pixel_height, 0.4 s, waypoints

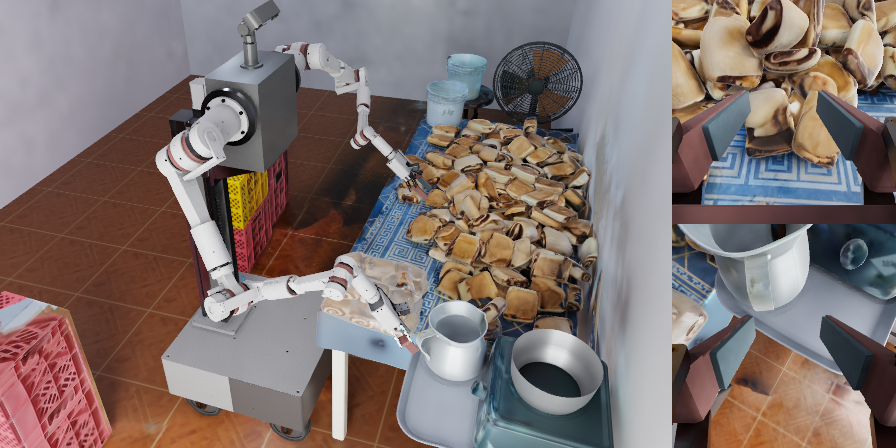R 188 1095 1074, 52 85 9, 21 -2 -98, 57. L 343 1159 1905, 70 67 -23, -32 0 -95, 60. Base. Head 0 52. Camera 1324, 0 56 83, 100 0 0

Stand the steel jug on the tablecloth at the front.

R412337223501487505501 L427192165500500500501 B500500501 E500499
